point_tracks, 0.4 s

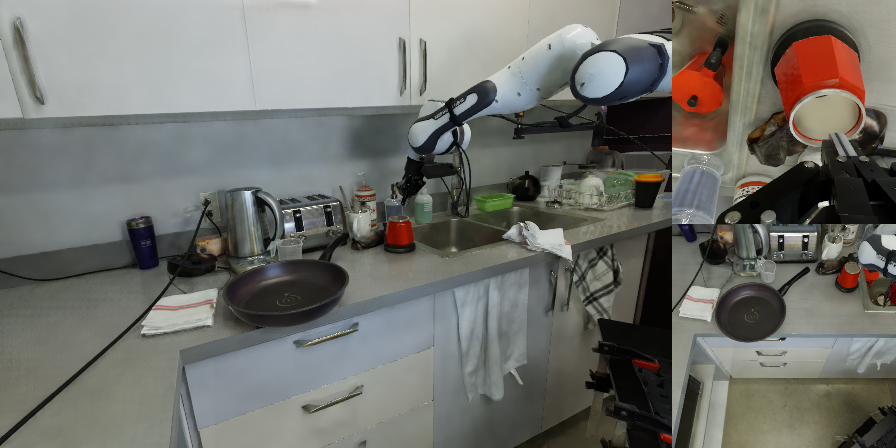R 237 -73 1118, -18 83 53, -82 17 -55, 0. Camera 573, -7 -97 -25
0: (415.2, 171.3, 1.054)
1: (406.5, 202.6, 1.123)
2: (402.4, 203.4, 1.112)

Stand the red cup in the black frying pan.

0: (409.9, 179.6, 1.070)
1: (402.5, 209.8, 1.140)
2: (398.4, 210.8, 1.130)
